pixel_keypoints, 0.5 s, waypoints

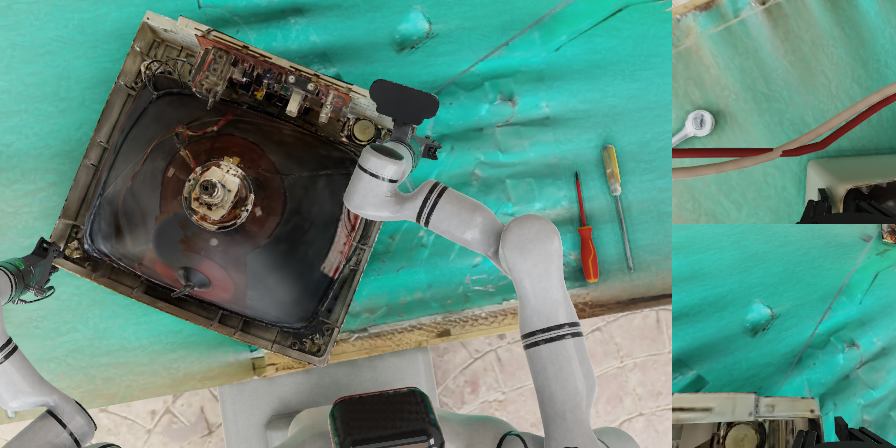R 135 -139 1358, 25 -25 94, 93 33 -17, 22. L -448 59 1317, 4 -12 99, 35 -93 -13, 19. Camera 1449, 8 -8 -99

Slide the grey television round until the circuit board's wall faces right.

R583396500589377499610388498 L193550494228510493222539494
